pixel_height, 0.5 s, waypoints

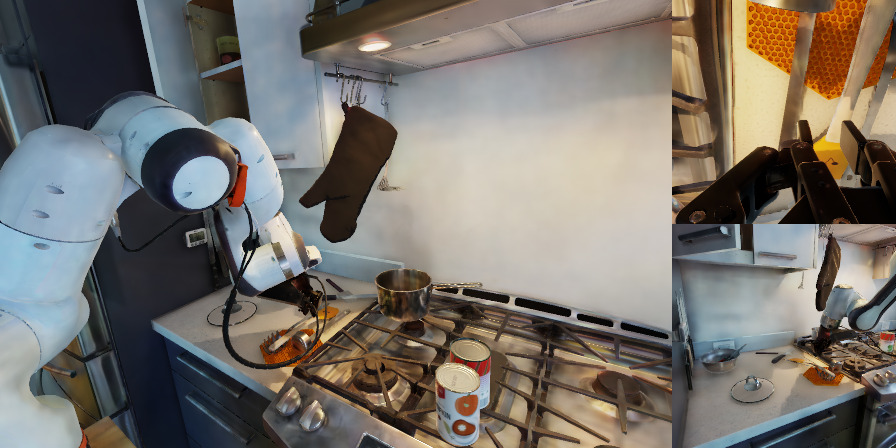R -120 487 884, 18 94 30, -87 1 50, 27. Camera 573, -2 25 97, 100 9 0

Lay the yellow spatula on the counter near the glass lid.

R308314064502498500501
